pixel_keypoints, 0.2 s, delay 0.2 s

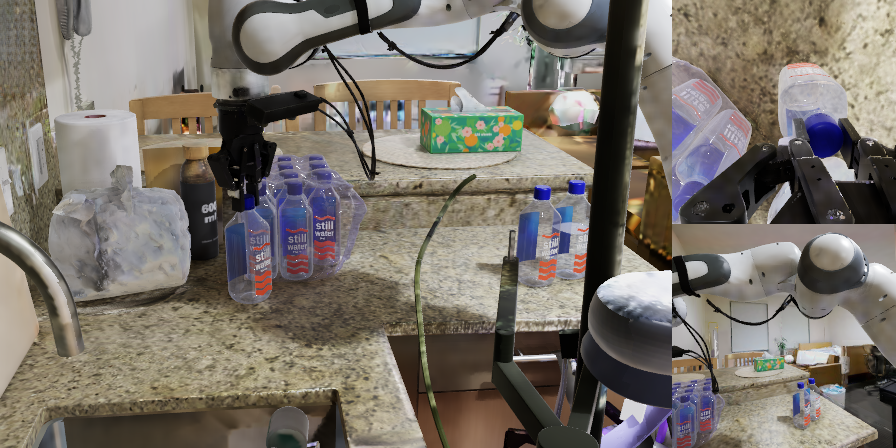R -147 -38 1242, 2 95 32, -60 27 -76, 30. Camera 547, 0 -95 -32

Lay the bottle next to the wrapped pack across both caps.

R389317449419415458411424478
